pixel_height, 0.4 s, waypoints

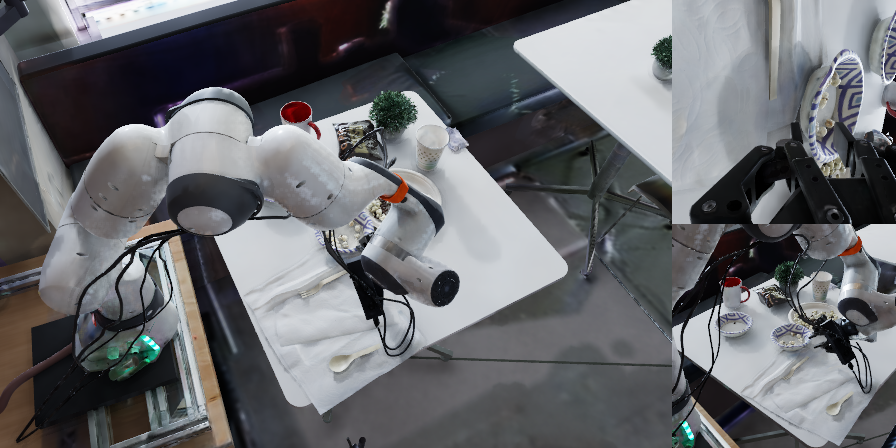R 66 1050 656, -37 68 64, -34 -74 59, 34. Camera 1115, 0 82 58, 100 0 0

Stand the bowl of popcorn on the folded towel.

R360251046500500500499
